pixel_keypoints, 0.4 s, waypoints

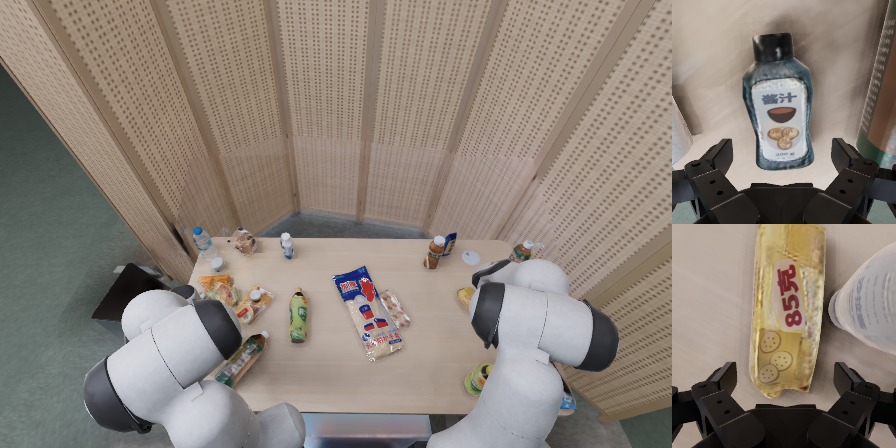R 566 334 1156, -6 55 83, 89 -34 29, 85. L -449 431 1070, -10 75 65, 84 42 -36, 85. Camera 1157, 0 -65 -76

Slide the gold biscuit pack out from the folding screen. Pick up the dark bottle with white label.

R666630527639652527661637523 L364671530382709530359687524
